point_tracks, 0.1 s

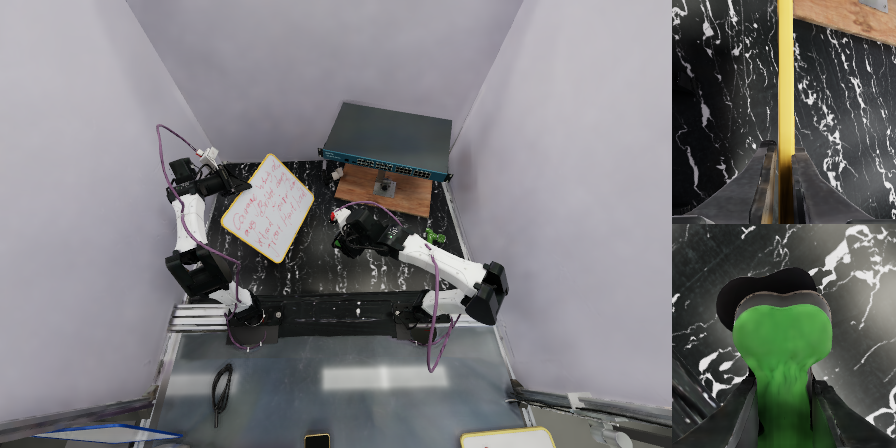R 34 80 851, -55 8 83, 59 -66 46, 24. L -318 -140 875, 60 -42 68, 70 -12 -70, 6. Camera 965, -1 -49 -87
0: (369.0, 247.3, 0.752)
1: (342.1, 251.8, 0.841)
2: (349.4, 242.8, 0.861)
10: (214.7, 196.2, 0.794)
11: (248.0, 183.5, 0.866)
12: (244.8, 185.2, 0.884)

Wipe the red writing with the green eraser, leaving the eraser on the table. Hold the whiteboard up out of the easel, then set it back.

0: (368.9, 236.6, 0.717)
1: (339.5, 237.9, 0.803)
2: (342.6, 233.4, 0.812)
10: (223.8, 202.9, 0.776)
11: (256.1, 187.9, 0.847)
12: (253.5, 189.4, 0.862)
